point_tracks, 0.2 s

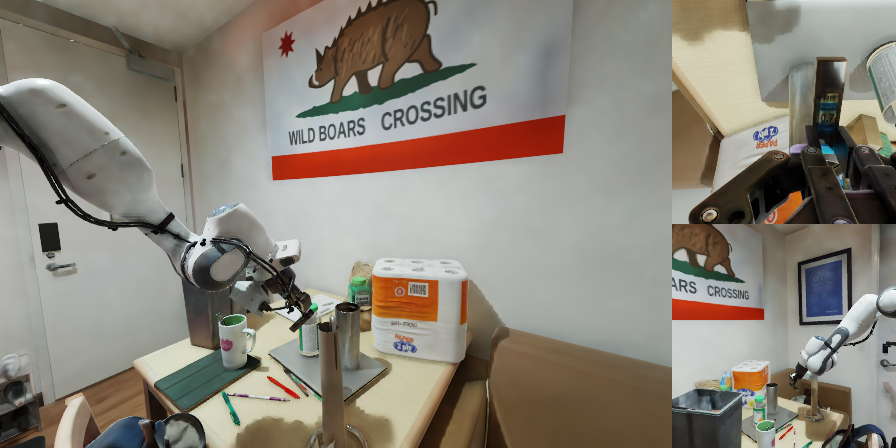R -79 233 713, 44 77 47, -67 -7 74, 18. Camera 566, -2 -99 -11
0: (282.3, 281.7, 0.657)
1: (310.5, 314.1, 0.699)
2: (302.1, 309.6, 0.727)

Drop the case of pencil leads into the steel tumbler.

0: (296.1, 259.9, 0.703)
1: (324.8, 284.1, 0.761)
2: (320.4, 282.5, 0.776)
